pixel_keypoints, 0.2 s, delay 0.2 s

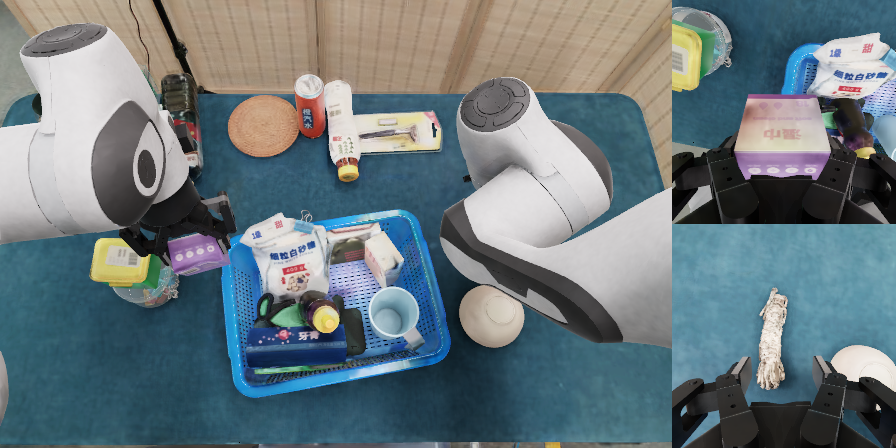R 286 -21 756, 39 31 87, 12 92 -38, 55. L -194 38 648, 10 59 80, 96 -26 8, 64. Camera 854, 0 -38 -92

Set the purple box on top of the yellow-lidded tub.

R670438500668448501680514498 L246429533318515512259538510
